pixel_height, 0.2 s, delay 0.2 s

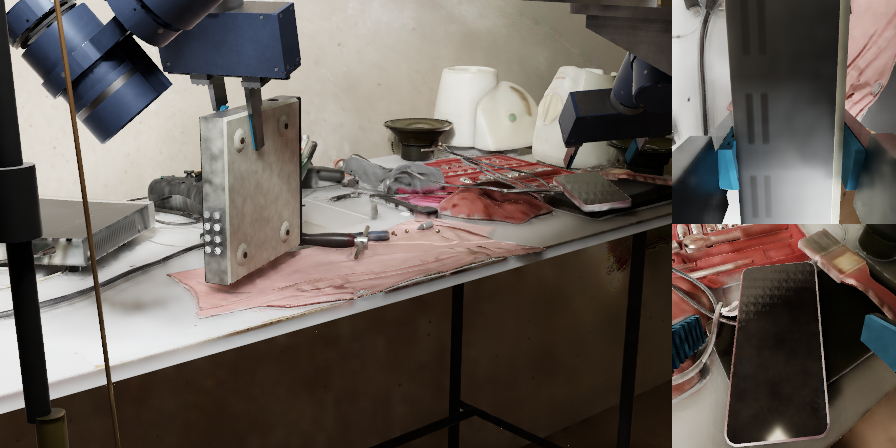R 404 309 1523, -3 67 74, 99 -7 9, 91. L -112 213 1184, 10 97 23, 91 0 -41, 34. Camera 394, 0 26 97, 100 0 0

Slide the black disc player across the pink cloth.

R600158085500500500501 L227137181501530500466
